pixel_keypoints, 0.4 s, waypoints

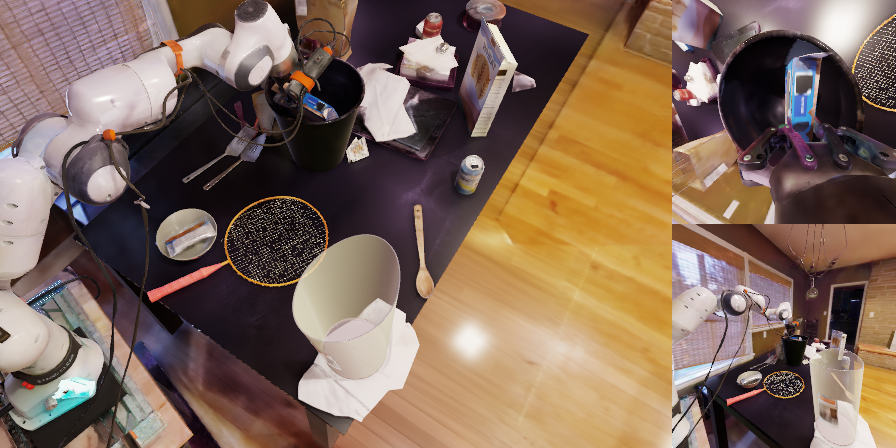R -91 -340 1280, 24 28 93, -58 81 -10, 40. Camera 1174, 0 -53 -85

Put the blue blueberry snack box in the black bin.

R457281516476306515465328516
